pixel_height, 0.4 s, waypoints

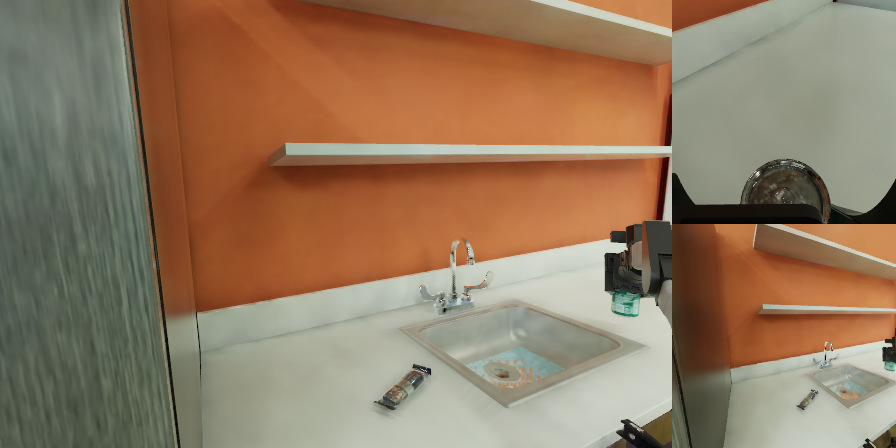R 768 338 846, 48 42 77, 85 0 -53, 54. Camera 431, -1 13 99, 100 4 0

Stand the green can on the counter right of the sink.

R632297081504507498489
